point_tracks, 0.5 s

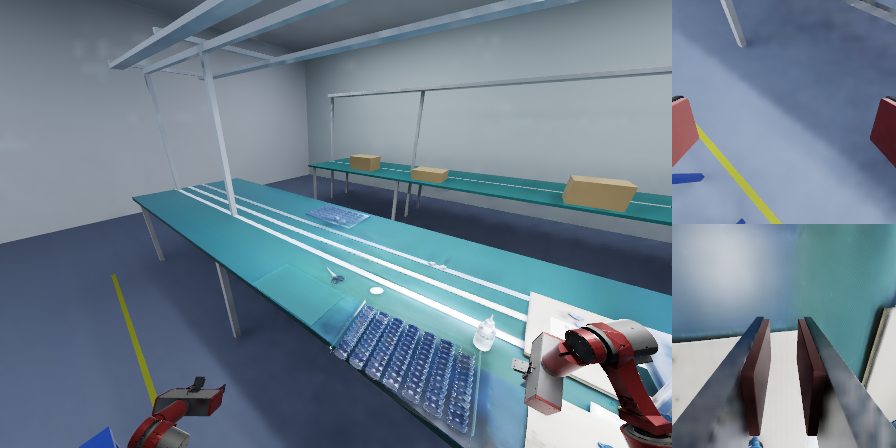R 520 428 618, 21 71 68, 56 -65 51, 14. L -437 564 781, -3 33 94, 100 3 2, 92. Base. Camera 727, 1 -91 -41
0: (546.7, 370.3, 0.537)
1: (527.4, 388.7, 0.609)
2: (529.1, 376.2, 0.626)
10: (187.6, 403.3, 0.668)
11: (224.6, 389.2, 0.782)
12: (191.6, 388.8, 0.780)
base: (0.000, 0.000, 0.000)

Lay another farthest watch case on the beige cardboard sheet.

0: (495.0, 325.6, 0.640)
1: (479.2, 353.8, 0.693)
2: (480.3, 345.2, 0.715)
base: (0.000, 0.000, 0.002)
